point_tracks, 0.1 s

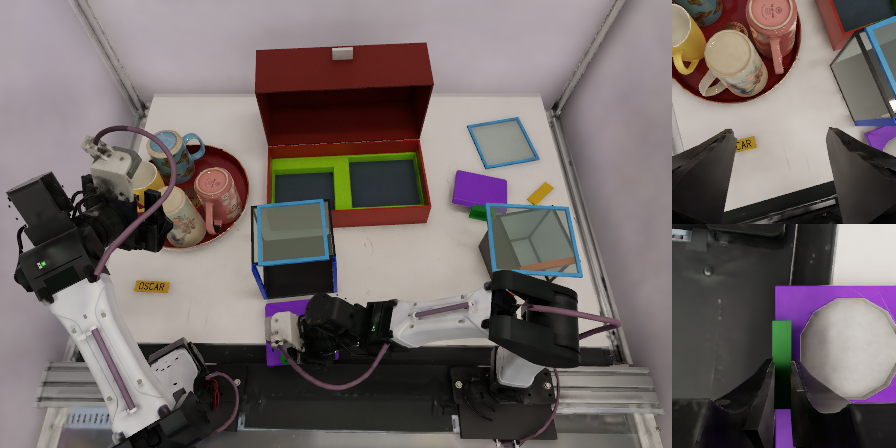R -77 260 921, -76 39 52, -11 -86 50, 12. L -317 -11 785, 23 -41 88, 96 23 -15, 70. Camera 981, -1 -49 -87
0: (343.8, 339.6, 0.858)
1: (297.8, 363.8, 0.913)
2: (296.8, 347.6, 0.929)
10: (99.4, 249.9, 0.678)
11: (172.1, 223.5, 0.778)
12: (123.9, 211.5, 0.791)

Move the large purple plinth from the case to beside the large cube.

0: (344.0, 337.8, 0.860)
1: (298.3, 358.2, 0.919)
2: (297.7, 348.0, 0.929)
10: (99.4, 250.0, 0.678)
11: (172.1, 223.5, 0.778)
12: (124.0, 211.5, 0.791)
